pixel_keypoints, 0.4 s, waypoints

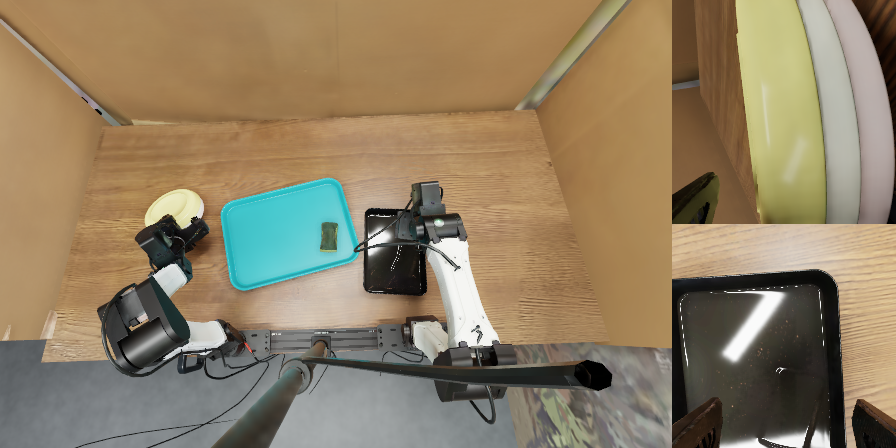R 208 5 817, 7 -2 100, 99 12 -7, 63. L -490 8 924, -39 -49 78, 29 74 60, 69. Camera 940, -2 -33 -94

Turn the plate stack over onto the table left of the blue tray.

R587505500561500500595506499 L339532519352523522333486527
